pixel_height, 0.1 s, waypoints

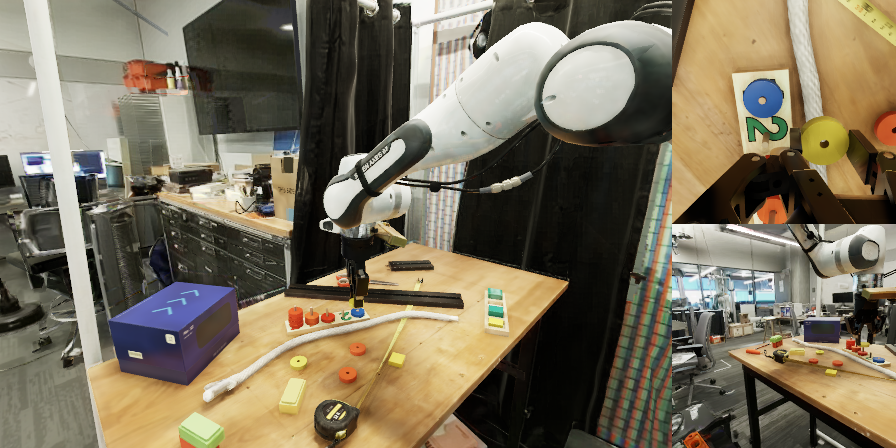R 38 385 739, -1 100 2, 17 2 -99, 35. Camera 470, -1 25 97, 100 3 0

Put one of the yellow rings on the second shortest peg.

R350295087497495498486
